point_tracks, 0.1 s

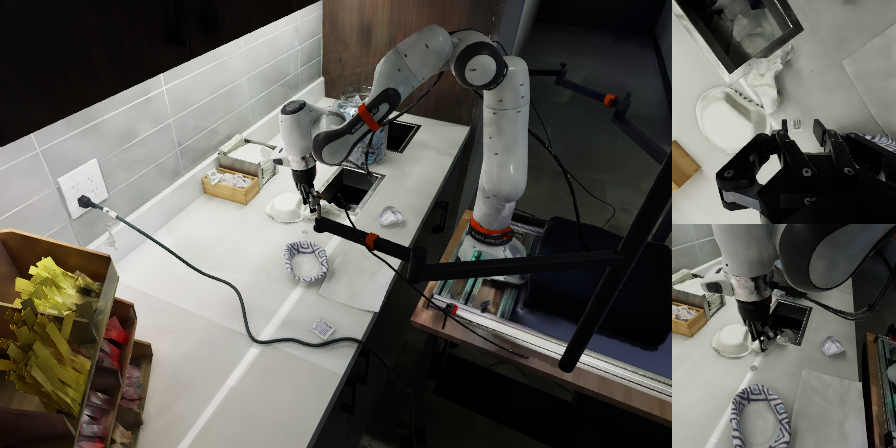R -82 -57 1416, 9 71 70, 50 58 -65, 42. Camera 928, 2 -79 -62
0: (304.3, 174.9, 1.332)
1: (305.0, 199.9, 1.436)
2: (314.2, 211.0, 1.396)

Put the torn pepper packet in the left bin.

0: (297.0, 180.1, 1.331)
1: (299.0, 204.8, 1.436)
2: (309.2, 215.2, 1.397)
